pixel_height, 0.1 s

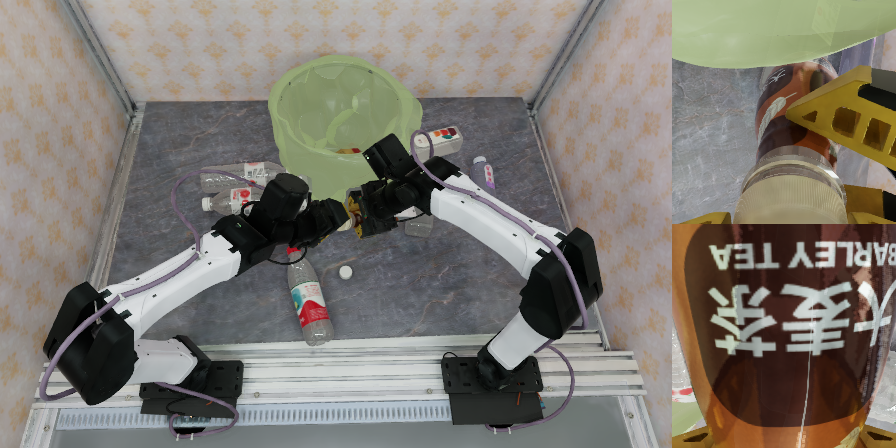R 56 788 438, -46 87 16, 26 31 -91, 37. L 23 760 418, 68 59 44, 60 -79 15, 36. Camera 947, 2 88 48, 100 -2 0

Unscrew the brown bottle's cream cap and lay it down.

R354220162500499502463 L338223191455463471464
